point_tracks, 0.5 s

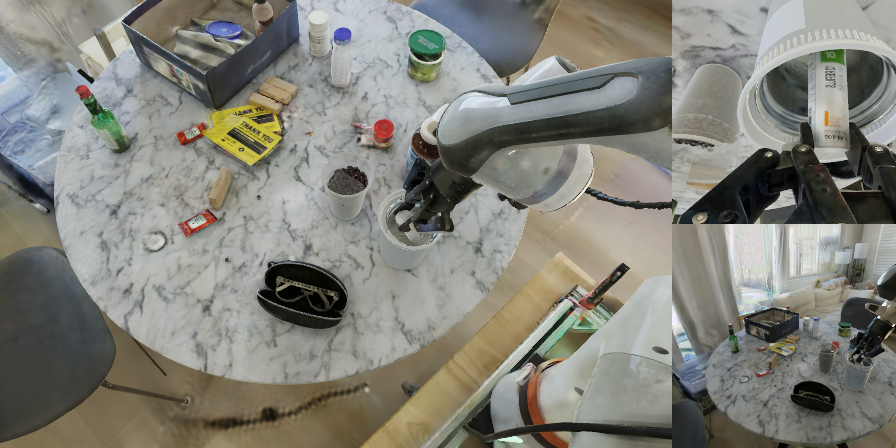R 117 -9 788, -48 48 74, 18 87 -45, 29. Camera 844, 0 -45 -89
0: (450.9, 180.0, 0.699)
1: (400.9, 206.4, 0.799)
2: (407.9, 231.4, 0.777)

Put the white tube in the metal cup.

0: (450.4, 187.5, 0.719)
1: (404.5, 218.4, 0.814)
2: (407.3, 228.7, 0.805)
